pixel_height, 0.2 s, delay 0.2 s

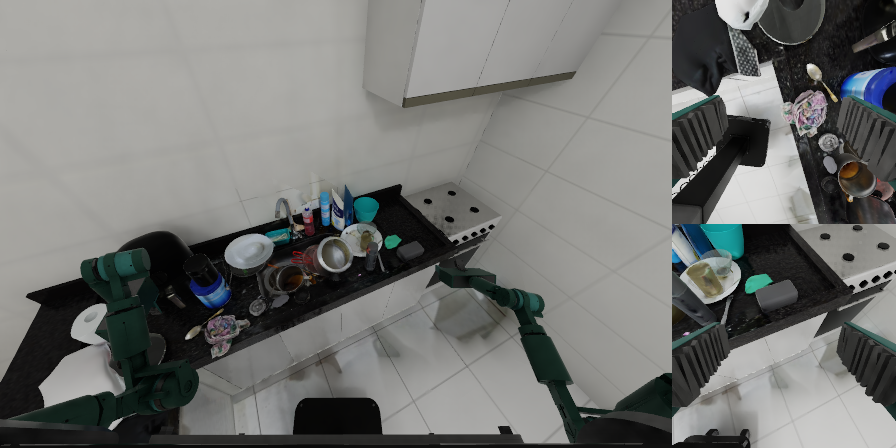R 454 762 501, -2 66 75, 100 1 1, 80. L -564 676 246, -20 98 -2, -14 -1 99, 80. Base. Head 0 45. Camera 1041, 0 71 71, 100 1 0

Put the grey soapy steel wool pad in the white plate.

L150326365 B520496487
